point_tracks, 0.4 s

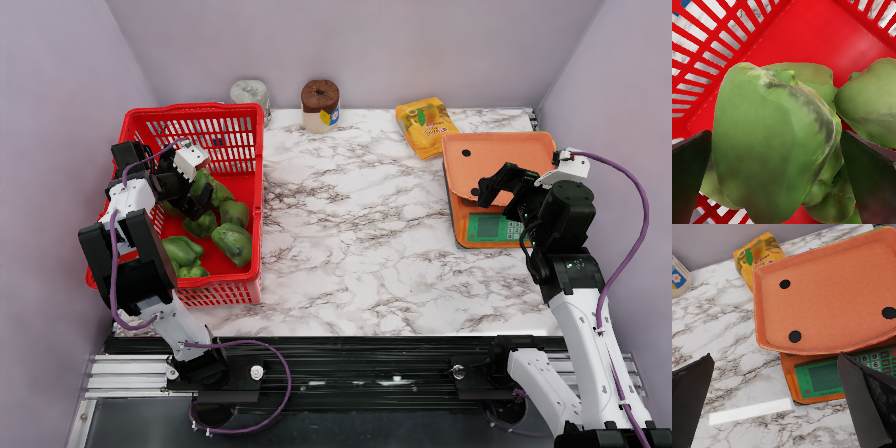R 346 -74 824, 5 -71 71, 96 21 15, 104. L -343 -83 1023, 44 -23 86, 72 67 -19, 104. Camera 959, 0 -49 -87
0: (527.9, 230.0, 0.739)
1: (482.3, 179.3, 0.815)
2: (538.7, 193.7, 0.834)
10: (156.8, 199.0, 0.920)
11: (213.3, 206.8, 1.012)
12: (180.3, 173.8, 1.035)

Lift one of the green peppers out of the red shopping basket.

0: (527.9, 230.0, 0.739)
1: (482.3, 179.3, 0.815)
2: (538.7, 193.6, 0.833)
10: (158.0, 200.2, 0.929)
11: (213.1, 207.8, 1.024)
12: (179.3, 176.1, 1.047)
